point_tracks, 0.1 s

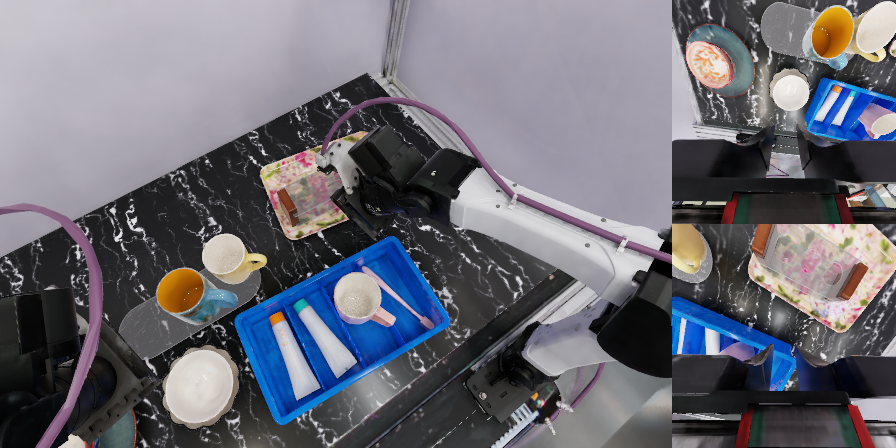R 51 -9 679, -41 8 91, 59 -74 33, 33. L -255 206 457, -25 17 95, 72 -63 30, 36. Camera 757, 0 -42 -91
0: (400.1, 212.2, 0.570)
1: (355.1, 229.5, 0.670)
2: (371.2, 208.7, 0.688)
10: (97.7, 420.4, 0.343)
11: (153.0, 370.8, 0.466)
12: (113.5, 405.1, 0.449)

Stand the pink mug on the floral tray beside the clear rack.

0: (408.9, 232.0, 0.547)
1: (358.1, 250.0, 0.642)
2: (372.1, 225.9, 0.662)
10: (97.6, 420.4, 0.343)
11: (153.1, 370.9, 0.466)
12: (113.5, 405.1, 0.449)
